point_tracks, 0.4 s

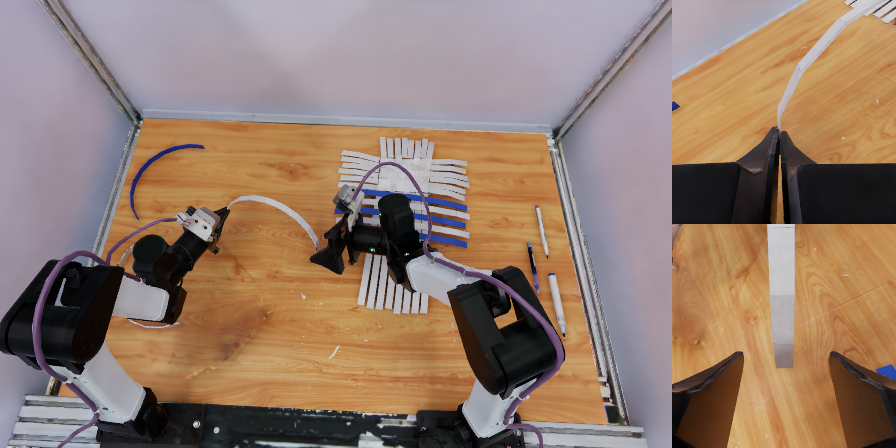R -31 46 836, -92 -10 38, 36 -64 68, 69. L -246 -27 860, 51 -75 42, 82 58 4, 1. Camera 855, 0 -41 -91
0: (374.9, 252.9, 0.790)
1: (313.5, 259.9, 0.806)
2: (329.3, 232.2, 0.866)
10: (189.0, 254.2, 0.809)
11: (229.1, 214.5, 0.860)
12: (221.3, 209.1, 0.859)

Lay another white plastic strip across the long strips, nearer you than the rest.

0: (374.4, 252.2, 0.789)
1: (312.8, 259.3, 0.804)
2: (328.9, 230.8, 0.865)
10: (188.9, 254.1, 0.809)
11: (228.9, 214.2, 0.859)
12: (221.4, 209.0, 0.859)
